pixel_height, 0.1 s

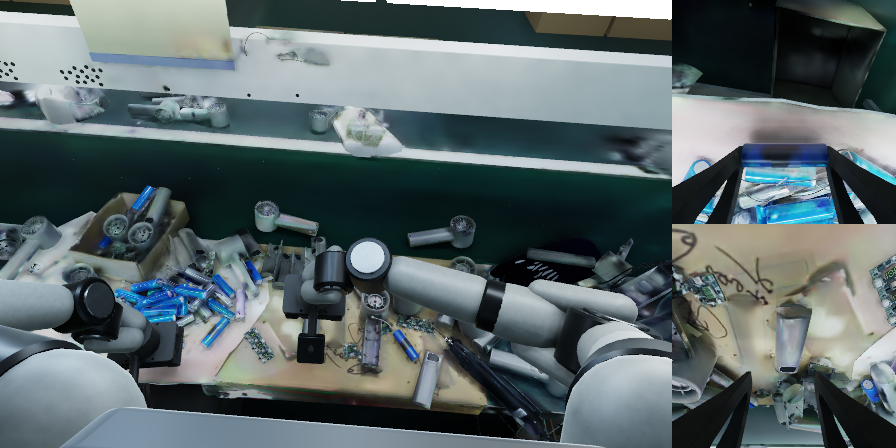R -18 684 417, -1 97 26, -100 -1 3, 49. L -295 735 344, -1 99 16, -100 0 -10, 63. Camera 758, 2 73 68, 100 -3 0

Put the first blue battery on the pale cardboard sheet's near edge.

R313311071500502499501 L160358022502500500460
